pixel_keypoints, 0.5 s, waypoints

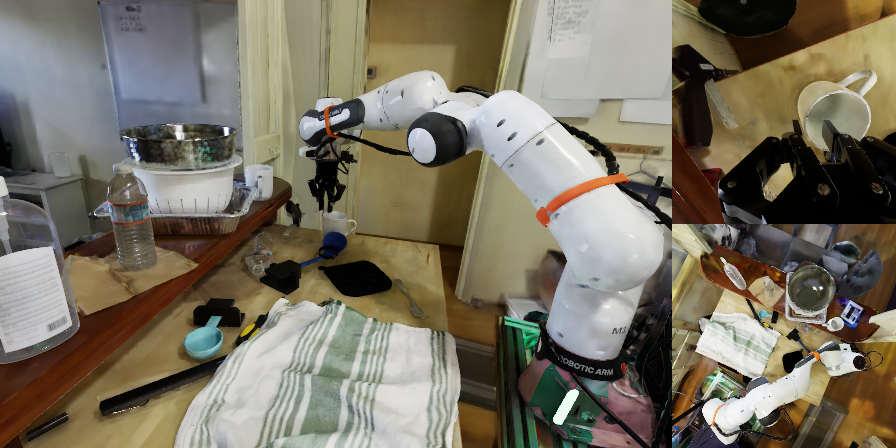R -34 -54 1189, -4 93 37, 85 22 -48, 32. Camera 507, 5 -93 -37

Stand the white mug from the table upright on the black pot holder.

R490436509482485511496490507
